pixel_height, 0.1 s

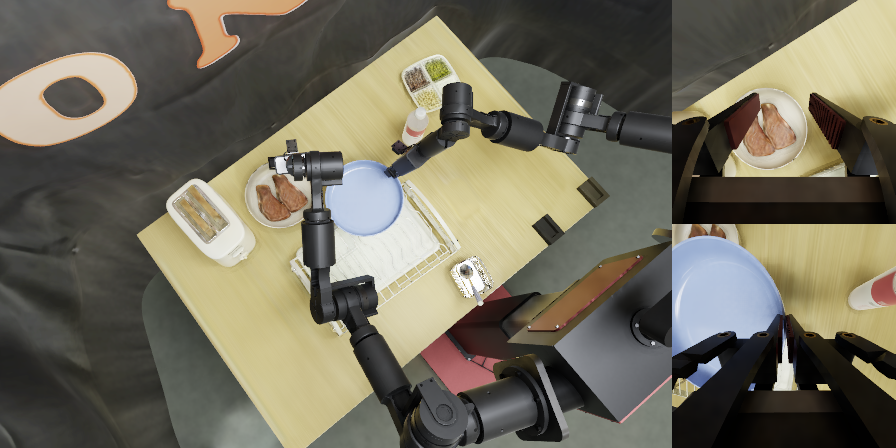R 131 1293 421, -28 96 7, 72 16 68, 4. L -140 1316 465, -13 92 38, 99 8 15, 62. Camera 1475, -1 98 21, 100 1 0

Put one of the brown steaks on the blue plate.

R391172180500501499496 L283174089496476492502
